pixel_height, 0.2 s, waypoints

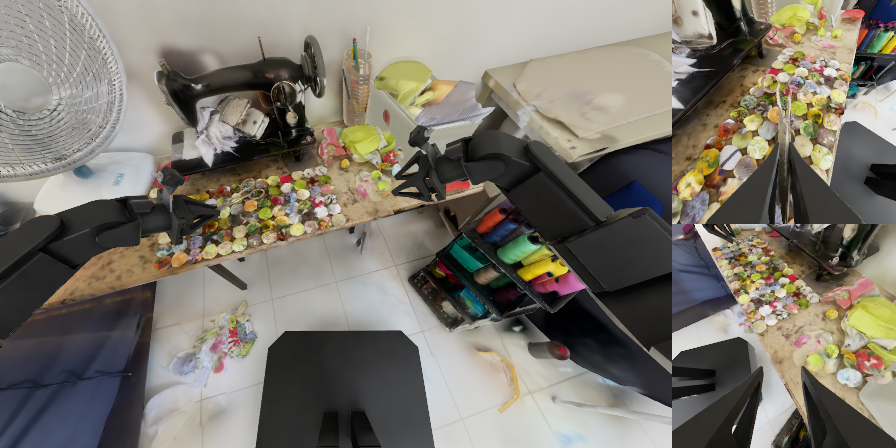R 137 391 327, -72 67 19, 26 2 96, 44. L -277 425 277, 59 61 53, 67 0 -75, 11. Base. Camera 500, 0 87 50, 100 0 0

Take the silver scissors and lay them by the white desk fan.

R412184106500506498501 L207215073500493500489 B500500500
